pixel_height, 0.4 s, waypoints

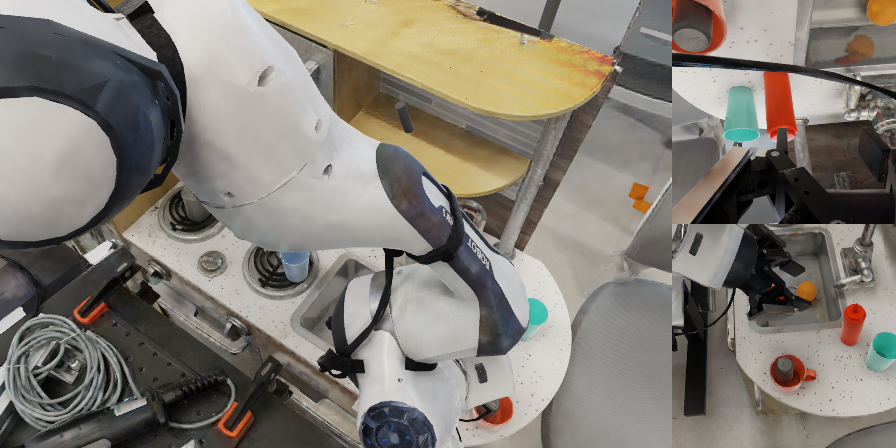R 167 766 354, 33 72 61, -82 -10 56, 56. Camera 896, 0 82 58, 100 0 0

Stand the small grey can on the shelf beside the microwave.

R487402131494487493501
